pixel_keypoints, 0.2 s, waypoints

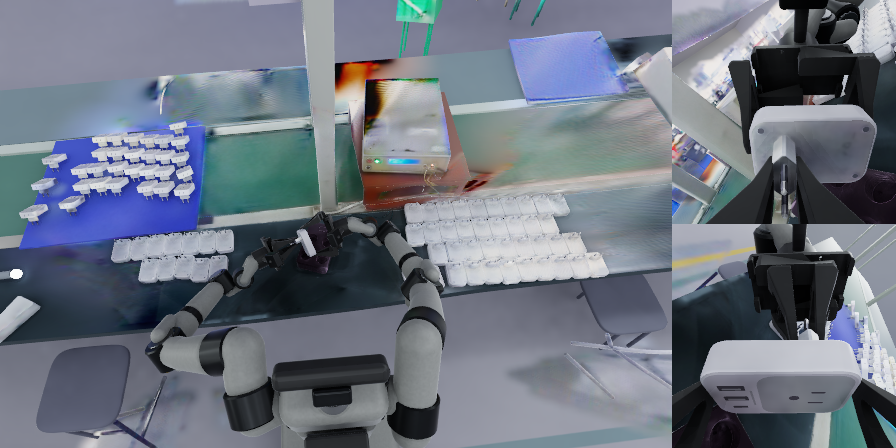R -83 52 1238, -92 36 12, -38 -90 -21, 90. L -125 53 1226, 87 -43 25, 38 90 23, 14. Camera 1255, -2 -54 -84

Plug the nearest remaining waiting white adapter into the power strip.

R508505500479547499466504501 L424552501461530499459522502
